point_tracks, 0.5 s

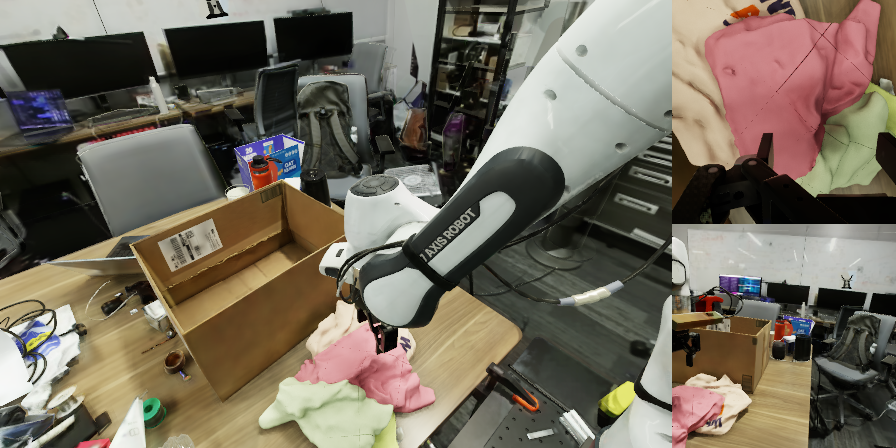R 71 221 657, 6 80 59, 39 53 -75, 73. Camera 761, -6 -80 -59
0: (372.1, 293.9, 0.585)
1: (361.3, 317.2, 0.692)
2: (383.1, 353.7, 0.622)

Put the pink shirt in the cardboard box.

0: (372.7, 306.9, 0.610)
1: (362.2, 327.5, 0.716)
2: (383.1, 363.7, 0.646)
